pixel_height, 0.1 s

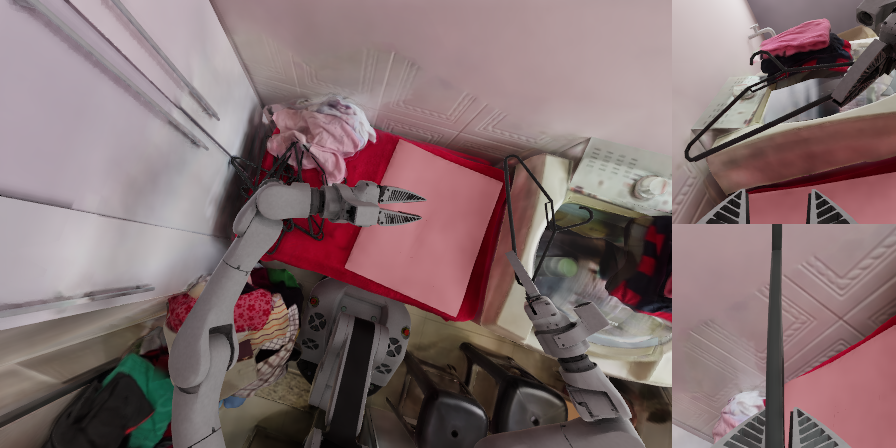R 457 675 7, -31 22 92, 60 80 1, 10. L 189 599 123, 95 32 1, -13 42 -90, 36. Camera 876, -1 99 14, 100 1 0

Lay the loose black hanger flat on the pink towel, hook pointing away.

R500262195499490502490 L409211270507503500501
